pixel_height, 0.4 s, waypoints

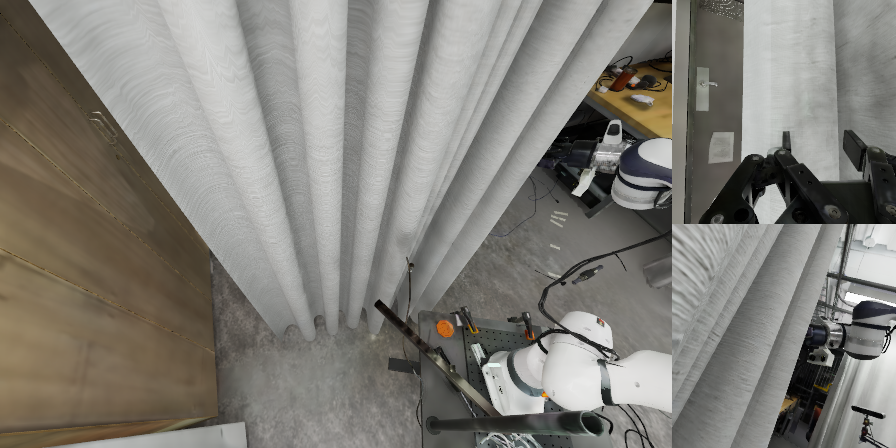R 587 584 667, -69 41 60, -66 -1 -75, 55. Camera 1143, 0 83 55, 100 0 0

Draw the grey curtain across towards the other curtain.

R510143556500502498501
